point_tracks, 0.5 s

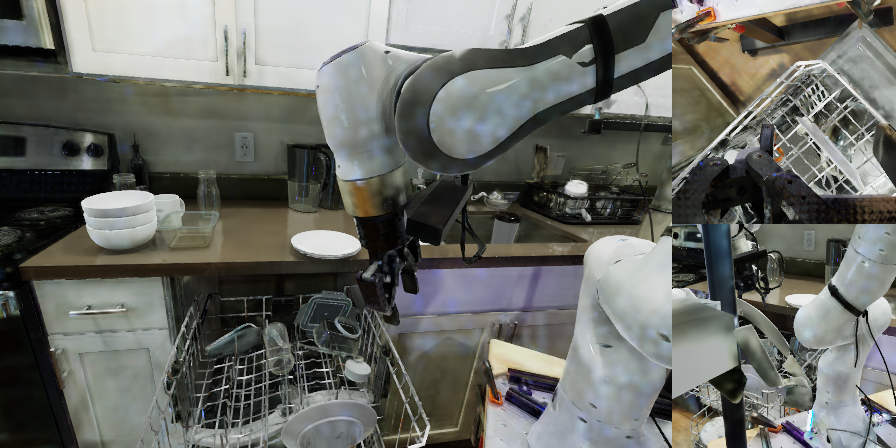R 99 120 488, 26 88 40, -55 47 -69, 64. Camera 390, 6 -94 -33
0: (385.7, 234.7, 0.440)
1: (412.6, 287.0, 0.517)
2: (389.6, 323.2, 0.459)

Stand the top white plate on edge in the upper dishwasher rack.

0: (345.9, 239.5, 0.493)
1: (368.4, 277.6, 0.581)
2: (359.3, 296.8, 0.556)
